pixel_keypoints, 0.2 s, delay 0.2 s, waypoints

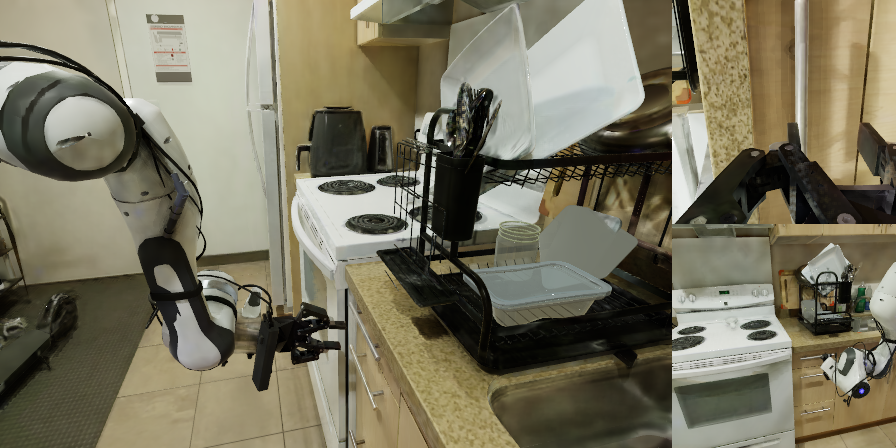R 5 240 809, 96 12 26, -20 93 30, 47. Camera 411, -1 -94 -34

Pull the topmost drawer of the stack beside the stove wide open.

R450661507508640506502683508
